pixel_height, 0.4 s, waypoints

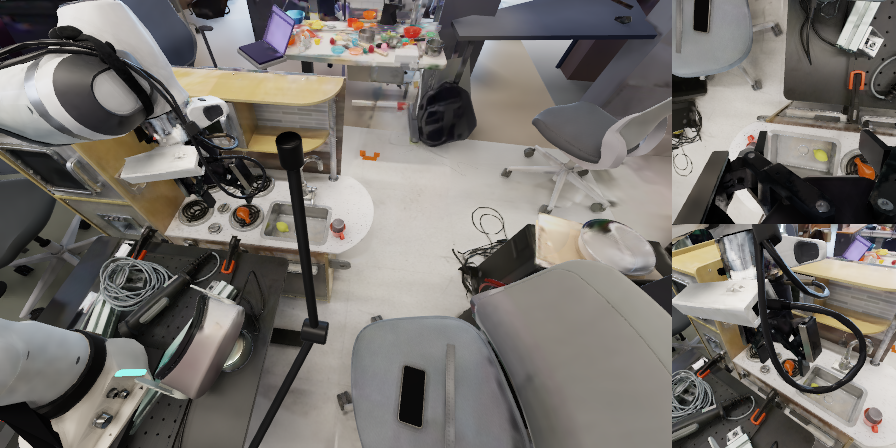R -221 445 357, 23 96 -15, -97 24 6, 88. Camera 834, 0 82 57, 100 -1 0

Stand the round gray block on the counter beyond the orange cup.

R294205284529538504500
